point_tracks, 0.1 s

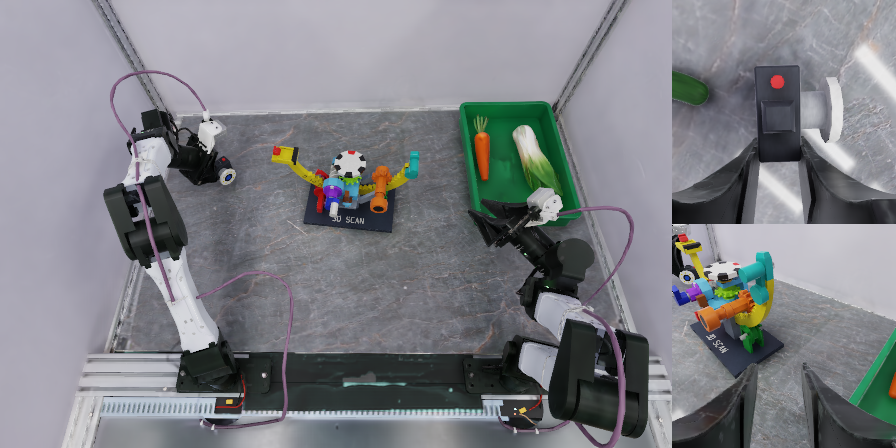R 293 -34 856, -64 -72 26, 77 -58 28, 33. L -325 -131 1103, 46 -2 89, 71 61 -35, 28. Camera 948, -4 -48 -88
0: (526.1, 251.1, 0.825)
1: (472.4, 214.5, 0.849)
2: (489.9, 199.8, 0.864)
10: (174.1, 169.6, 0.997)
11: (216.6, 179.1, 1.095)
12: (205.6, 168.6, 1.112)

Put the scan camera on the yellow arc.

0: (526.1, 251.1, 0.825)
1: (472.5, 214.4, 0.849)
2: (489.9, 199.7, 0.863)
10: (185.9, 143.6, 0.946)
11: (223.0, 152.3, 1.055)
12: (214.3, 144.7, 1.062)
